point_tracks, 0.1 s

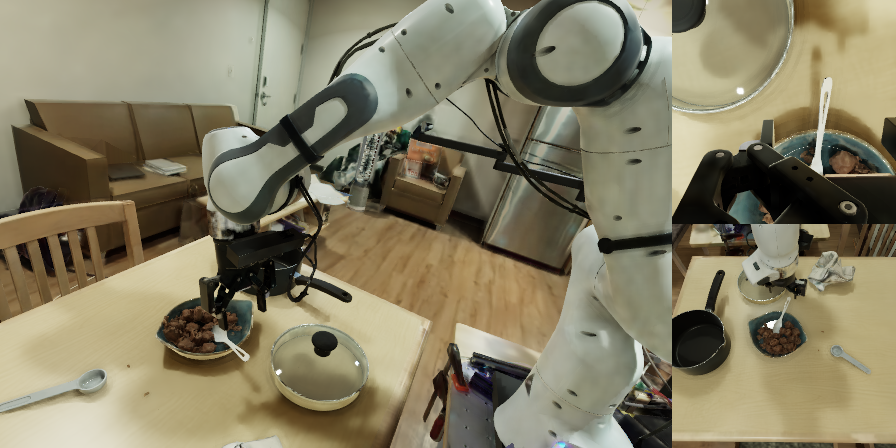R -175 179 647, 2 97 26, -67 20 -72, 80. Camera 572, 20 -90 -40
0: (238.0, 258.8, 0.616)
1: (265.4, 308.2, 0.683)
2: (219.8, 329.6, 0.611)

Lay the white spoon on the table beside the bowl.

0: (233.4, 262.0, 0.628)
1: (260.4, 312.7, 0.689)
2: (213.9, 332.0, 0.618)
